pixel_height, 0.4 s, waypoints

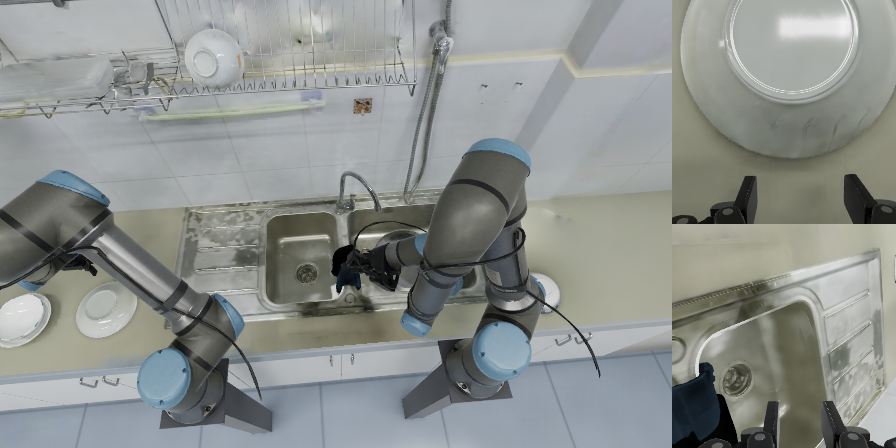R 31 1051 495, -69 71 13, -70 -70 12, 31. L -837 1203 557, 2 98 -17, -100 0 -10, 61. Camera 1266, -1 85 53, 100 1 0

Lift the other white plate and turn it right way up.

R350268215500500500499 L110273036500502500501
